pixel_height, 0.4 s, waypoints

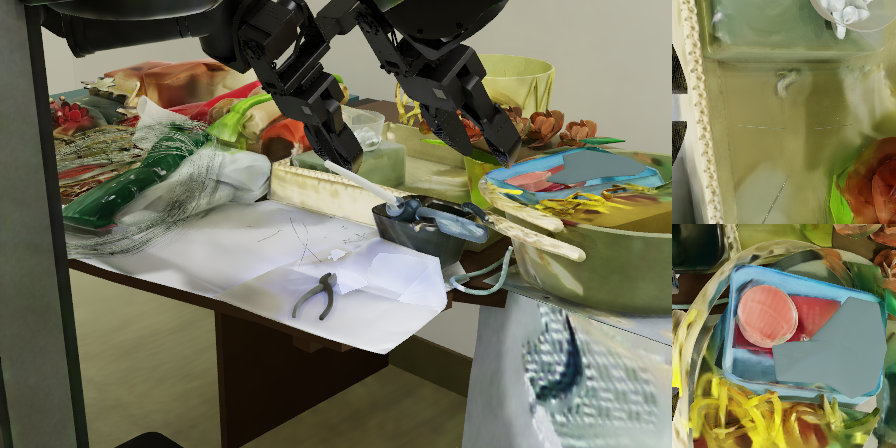R 176 324 1078, 47 79 39, 63 0 -78, 59. L 15 411 1317, 39 84 38, 70 -1 -71, 16. Camera 500, 0 35 94, 100 0 0

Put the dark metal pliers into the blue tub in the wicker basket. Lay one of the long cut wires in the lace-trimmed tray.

R394225120499459500499 L264199065500490501501
